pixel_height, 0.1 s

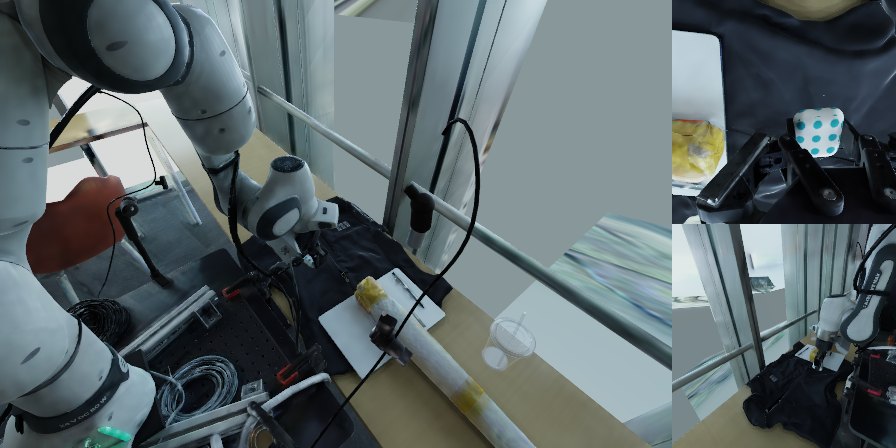R -67 688 574, 8 99 9, -66 -1 75, 46. Camera 804, 0 69 72, 100 0 0

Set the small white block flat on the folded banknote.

R305251113497491501490
